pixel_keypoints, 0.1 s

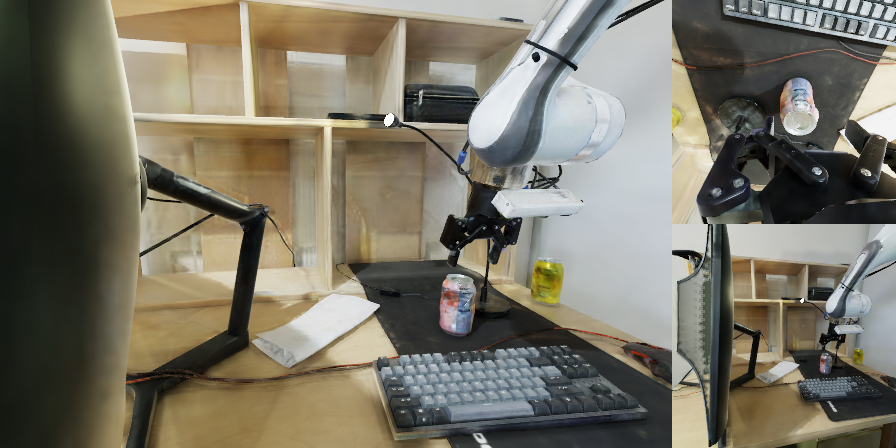R 270 80 565, -6 91 42, -98 3 -21, 88. Camera 339, 0 -99 -16

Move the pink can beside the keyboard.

R640489564649564554603570558
